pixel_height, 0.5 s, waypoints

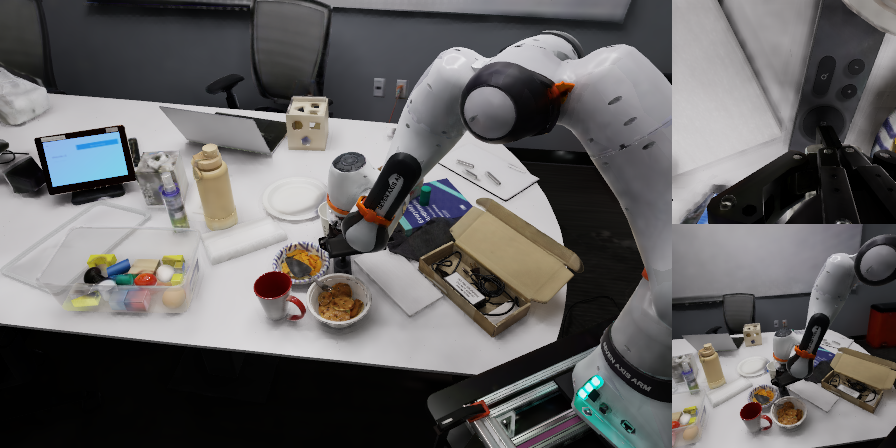R 14 830 831, -3 99 17, -98 1 -20, 0. Camera 863, 0 65 76, 100 0 0

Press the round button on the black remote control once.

R342261016500500500499
